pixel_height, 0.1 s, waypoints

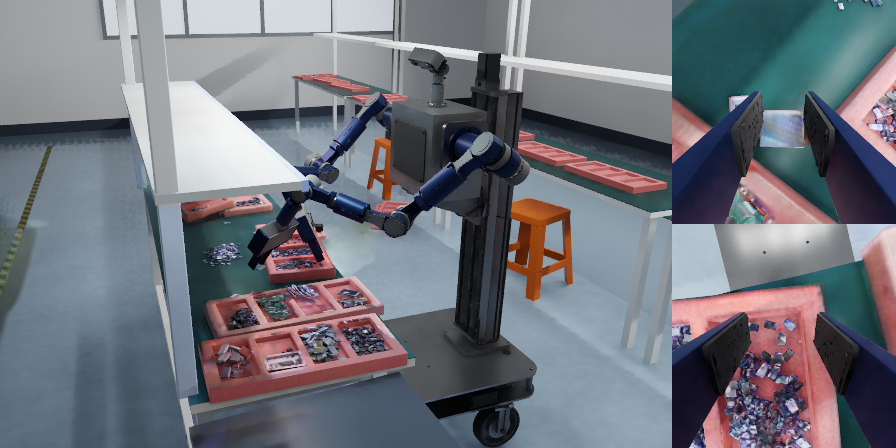R -57 788 1865, 39 92 4, 11 0 -99, 50. L -245 756 1726, -47 82 32, 54 -1 84, 31. Camera 857, 0 34 94, 100 0 0

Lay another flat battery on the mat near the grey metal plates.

R319256063500499500501 L253264092500498500481
